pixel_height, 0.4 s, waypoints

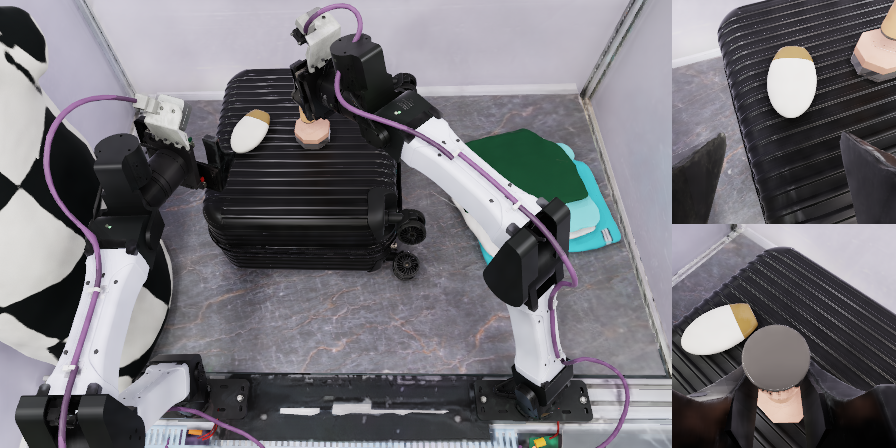R -81 630 622, -62 30 72, 76 1 65, 29. L -245 664 529, 35 23 91, 93 -1 -36, 86. Camera 969, -3 87 49, 100 4 0

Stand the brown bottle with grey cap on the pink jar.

R305098318498500497471 L207148306500500500501
